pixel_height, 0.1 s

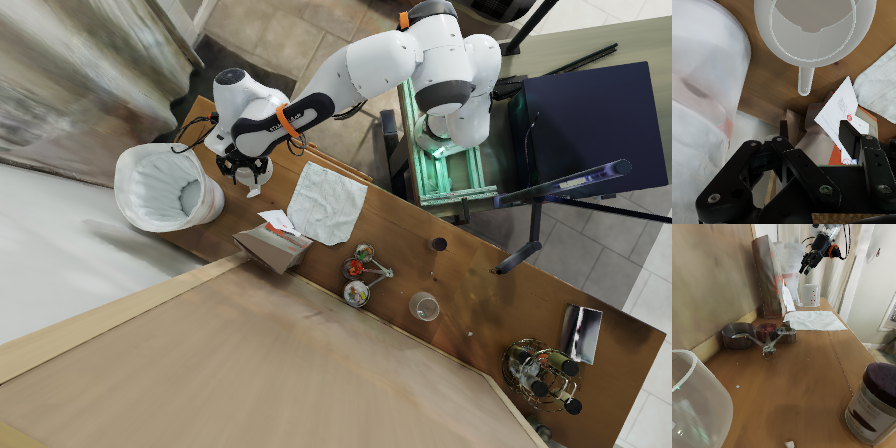R -264 1181 174, -7 82 -57, 99 13 7, 55. Camera 1368, 0 100 4, 100 0 0

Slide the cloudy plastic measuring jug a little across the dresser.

R248185161526502500499
